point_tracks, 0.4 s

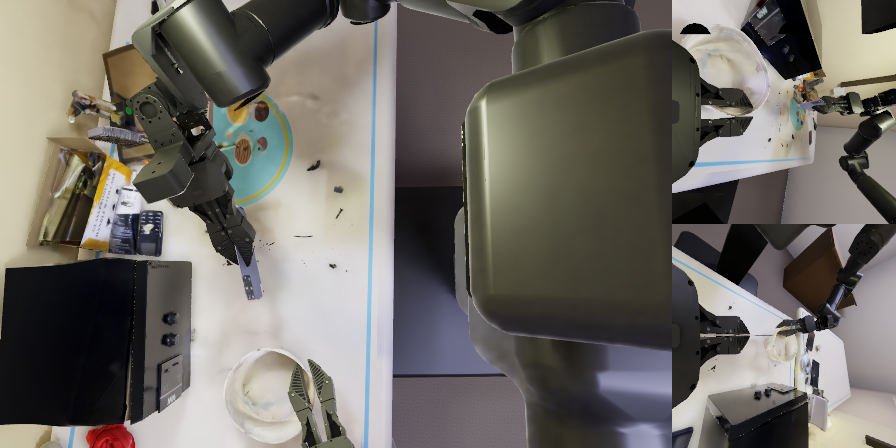R -144 50 619, 31 79 54, -95 27 14, 2. L -51 254 683, -30 -74 60, 94 -33 6, 16. Camera 788, 0 -17 -98
0: (207.4, 192.4, 0.555)
1: (250.6, 253.8, 0.617)
2: (237.8, 257.5, 0.621)
10: (326.2, 445.3, 0.611)
11: (316.2, 367.0, 0.684)
12: (296.4, 374.4, 0.682)

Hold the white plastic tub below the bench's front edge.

0: (207.4, 192.3, 0.554)
1: (249.9, 254.0, 0.618)
2: (238.2, 257.3, 0.620)
10: (339.9, 448.3, 0.591)
11: (323.6, 369.0, 0.664)
12: (312.4, 373.2, 0.663)
